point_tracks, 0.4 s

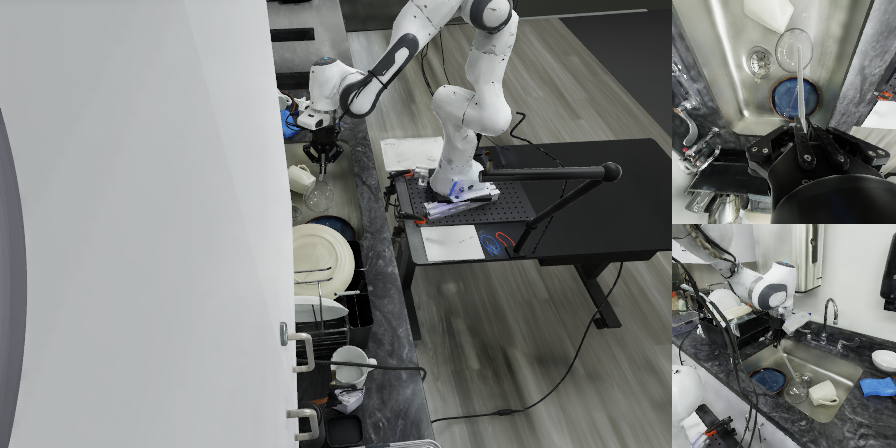R -44 -179 1345, -4 80 60, 100 -1 8, 10. Camera 1069, 0 -63 -78
0: (323.5, 135.6, 1.274)
1: (318.1, 169.5, 1.344)
2: (327.3, 169.5, 1.347)

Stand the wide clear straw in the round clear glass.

0: (321.8, 148.8, 1.328)
1: (317.1, 180.9, 1.398)
2: (323.1, 181.0, 1.400)
